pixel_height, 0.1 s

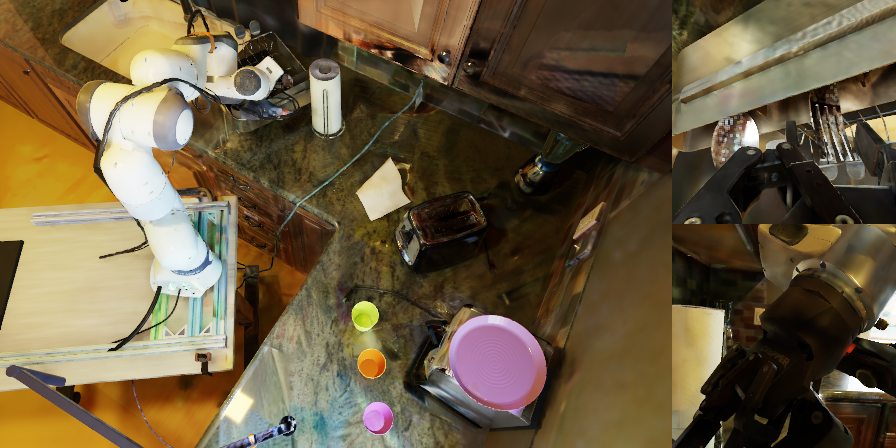R -215 1098 1065, 0 74 67, -100 0 0, 47. Camera 1281, 2 89 45, 100 -2 0

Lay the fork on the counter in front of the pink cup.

R265087183500500500501
